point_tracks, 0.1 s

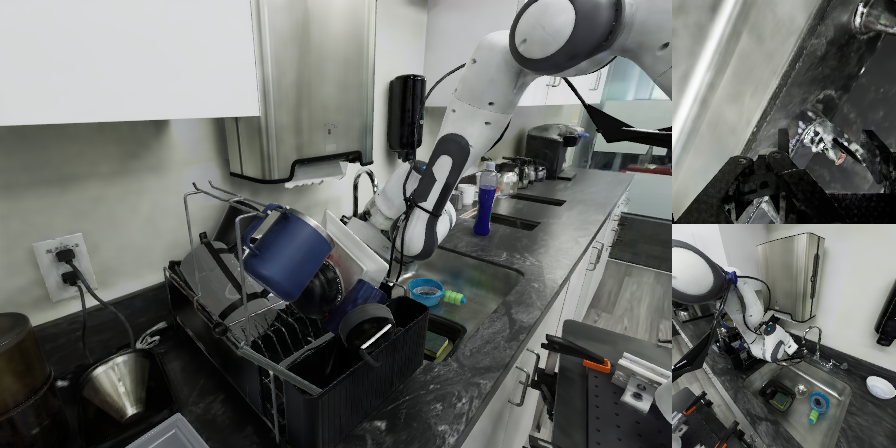R 28 76 940, -46 56 69, -81 -59 -6, 56. Camera 472, -1 -94 -34
0: (368.2, 227.1, 0.857)
1: (356.5, 258.5, 0.942)
2: (334.9, 242.9, 0.937)

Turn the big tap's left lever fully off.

0: (367.1, 217.1, 0.860)
1: (355.3, 249.3, 0.944)
2: (333.8, 233.7, 0.939)
